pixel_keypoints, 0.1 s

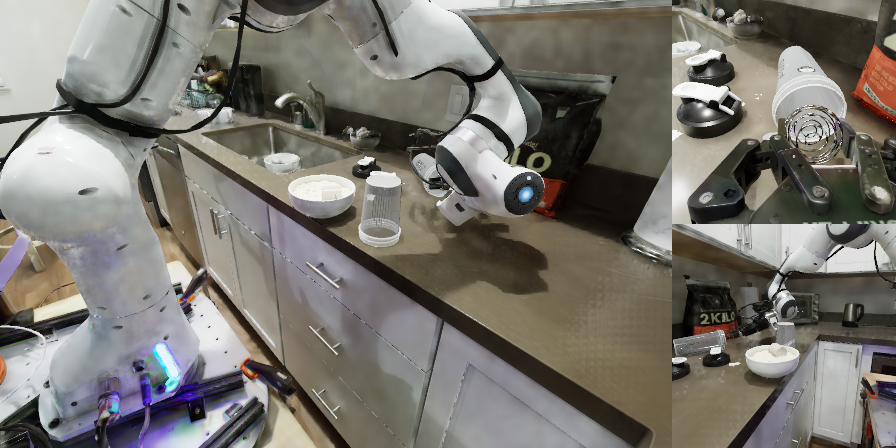R 284 -111 840, -3 -19 98, 100 -2 2, 51. Camera 380, 1 -87 -49

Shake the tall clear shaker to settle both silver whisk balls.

R629444513604437511615438510
